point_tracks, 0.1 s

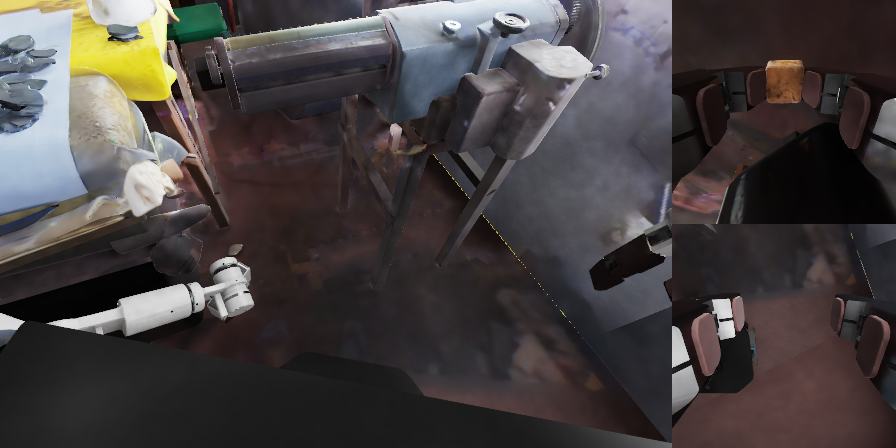R 505 102 537, 0 56 83, 98 18 -13, 101. L -370 304 1171, -21 44 87, -47 73 -49, 39. Base. Head 10 56. Camera 403, 0 -56 -83
0: (704.8, 249.7, 0.438)
1: (598.0, 277.7, 0.545)
2: (677.0, 292.6, 0.529)
10: (232.6, 299.3, 1.066)
11: (229.9, 314.1, 1.157)
12: (239.9, 300.3, 1.185)
base: (0.000, 0.000, 0.000)
head: (0.175, 0.977)

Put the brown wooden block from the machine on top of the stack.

0: (704.5, 249.8, 0.438)
1: (597.8, 277.8, 0.545)
2: (676.7, 292.6, 0.530)
10: (233.7, 298.8, 1.052)
11: (231.5, 314.2, 1.142)
12: (241.6, 300.3, 1.171)
